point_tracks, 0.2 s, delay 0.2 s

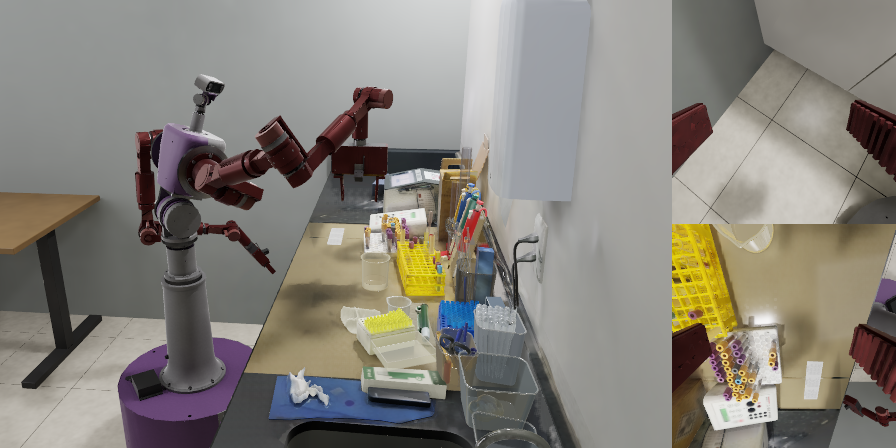R 70 -82 1771, 1 94 35, -99 -3 10, 92. L -323 205 2822, 50 66 56, 49 32 -81, 92. Base. Head -42 33. Camera 762, 0 -94 -34
0: (359.8, 157.4, 1.729)
1: (378.2, 197.0, 1.766)
2: (340.8, 196.1, 1.776)
10: (253.9, 251.0, 2.755)
11: (273.1, 271.5, 2.777)
12: (263.8, 262.6, 2.868)
base: (0.000, 0.000, 0.000)
head: (-0.730, 0.575)

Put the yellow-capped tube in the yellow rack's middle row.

10: (253.9, 251.0, 2.755)
11: (273.0, 271.5, 2.777)
12: (263.7, 262.6, 2.868)
base: (0.020, 0.000, 0.034)
head: (-0.729, 0.574)
